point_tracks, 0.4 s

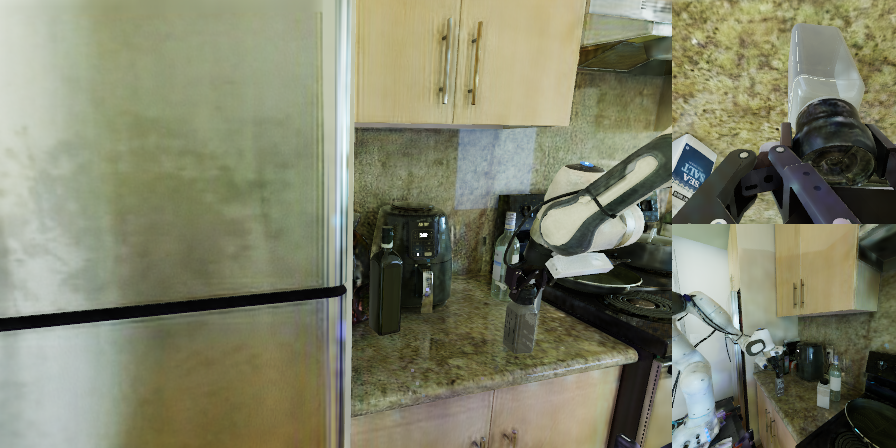R 465 177 889, -7 85 53, -98 5 -21, 54. Camera 530, 0 -98 -22
0: (541.0, 256.5, 0.826)
1: (536.0, 293.8, 0.896)
2: (510.0, 296.5, 0.881)

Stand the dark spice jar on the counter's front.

0: (537.7, 264.0, 0.833)
1: (525.6, 301.2, 0.899)
2: (514.0, 302.4, 0.892)
